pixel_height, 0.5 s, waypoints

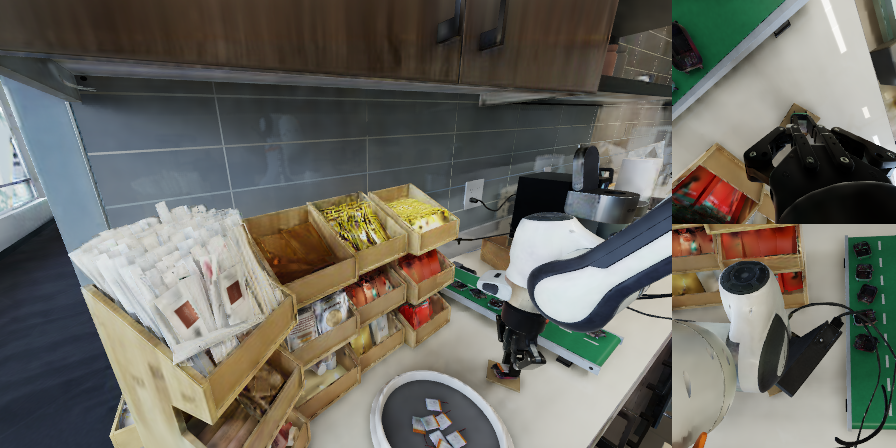R 362 495 459, 0 100 3, -6 3 -100, 21. Camera 528, -1 32 95, 100 4 0

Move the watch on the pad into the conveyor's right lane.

R510366029499500500527
